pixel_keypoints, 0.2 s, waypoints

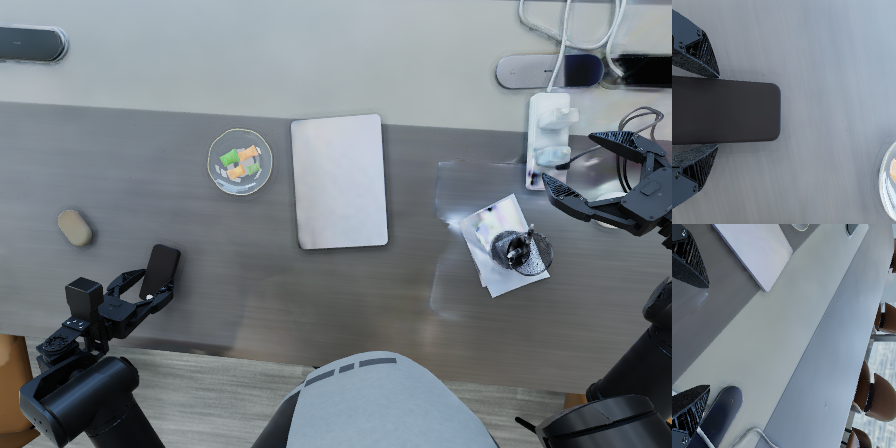R 374 -117 543, -50 -63 59, 76 -65 -6, 92. L -422 124 783, 20 -46 87, 95 31 -6, 66. Camera 787, -6 3 -100

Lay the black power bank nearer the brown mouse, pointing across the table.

L268618506318569506290563505
